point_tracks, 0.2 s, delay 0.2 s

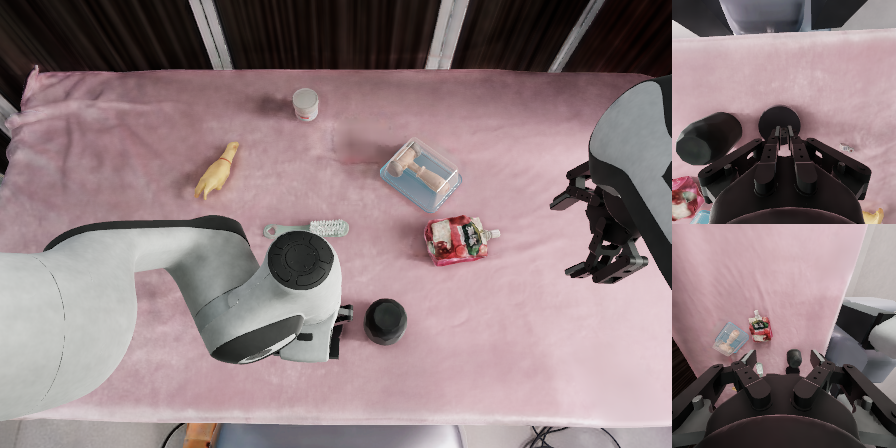R 302 18 628, -24 38 89, 4 92 -39, 85. L -36 163 811, 0 38 92, -100 -5 2, 11. Camera 862, -2 -39 -92
0: (639.4, 198.6, 0.521)
1: (557.2, 202.0, 0.648)
2: (575.2, 276.6, 0.608)
10: (310.7, 304.1, 0.700)
11: (305.3, 319.9, 0.811)
12: (323.6, 320.9, 0.810)

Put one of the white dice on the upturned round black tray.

0: (639.2, 198.6, 0.521)
1: (557.0, 201.9, 0.648)
2: (575.0, 276.6, 0.608)
10: (314.0, 308.3, 0.711)
11: (312.8, 323.9, 0.822)
12: (324.4, 324.4, 0.822)
